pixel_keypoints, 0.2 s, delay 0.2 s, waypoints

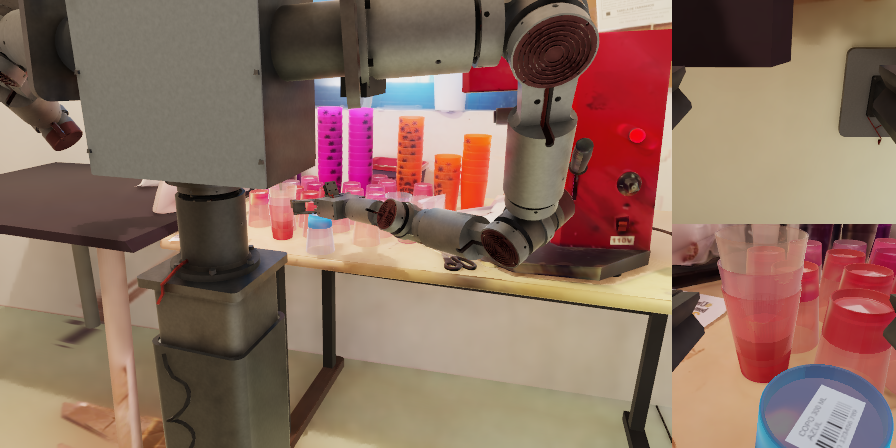R -66 -58 1276, -48 -12 87, 87 -17 46, 81. L -501 -114 1264, -1 96 28, 94 11 -32, 82. Camera 456, -1 -95 -30

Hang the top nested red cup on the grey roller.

R478459520437457516475448519 L292357500
